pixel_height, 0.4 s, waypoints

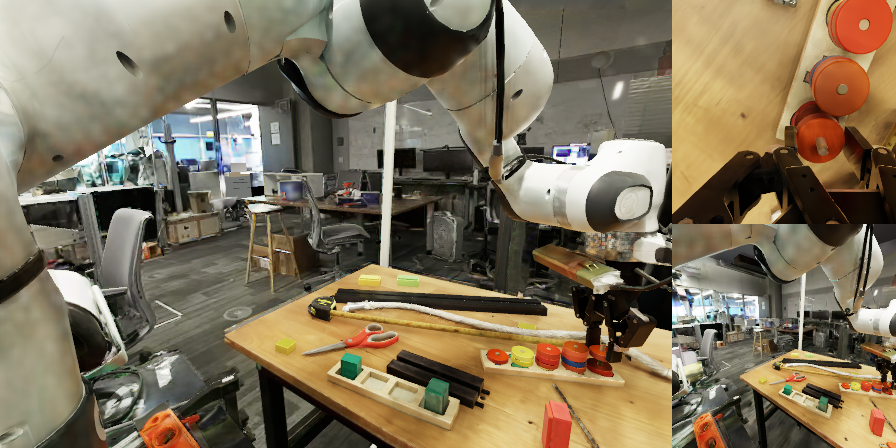R 445 341 510, 0 100 0, -5 0 100, 35. Camera 395, -1 21 98, 100 3 0

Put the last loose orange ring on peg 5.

R603357036500500500465
